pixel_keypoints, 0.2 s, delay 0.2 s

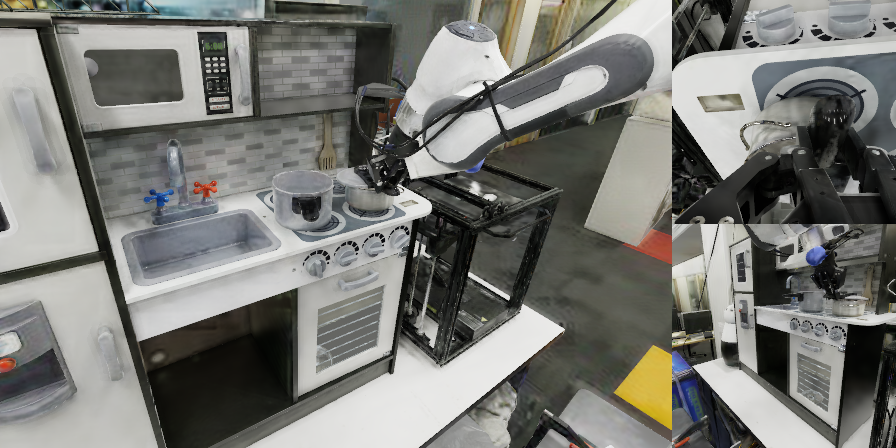R 104 -80 816, -24 55 80, -90 18 -40, 28. Camera 916, 4 -87 -48

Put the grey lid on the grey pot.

R569337433549406434540408447
